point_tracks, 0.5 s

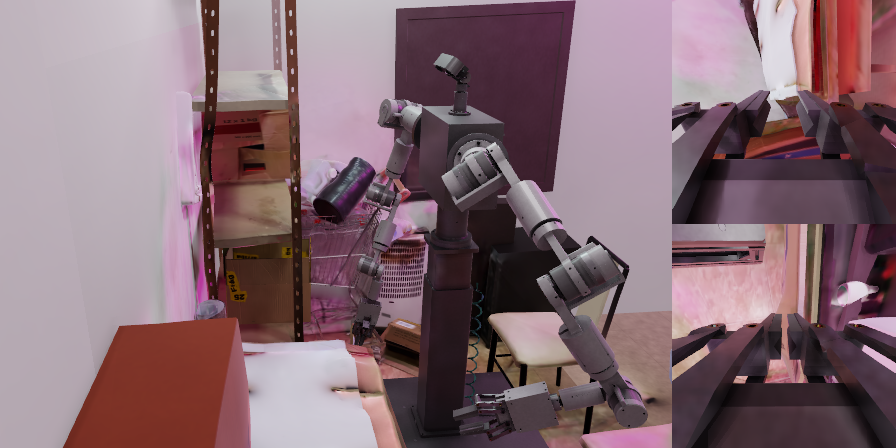R 96 507 2516, -24 91 34, -97 -23 -9, 6. L 291 457 1361, -91 30 27, 37 89 26, 31. Camera 1060, 0 -94 -34
0: (366.0, 319.1, 2.475)
1: (361.6, 343.8, 2.517)
2: (355.7, 342.5, 2.514)
10: (514.5, 411.1, 1.328)
11: (466.1, 431.3, 1.367)
12: (459.1, 413.4, 1.354)

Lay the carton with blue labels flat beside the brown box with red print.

0: (366.9, 319.2, 2.475)
1: (362.0, 343.8, 2.516)
2: (357.4, 342.9, 2.514)
10: (514.5, 411.1, 1.328)
11: (466.1, 431.4, 1.367)
12: (459.0, 413.3, 1.354)
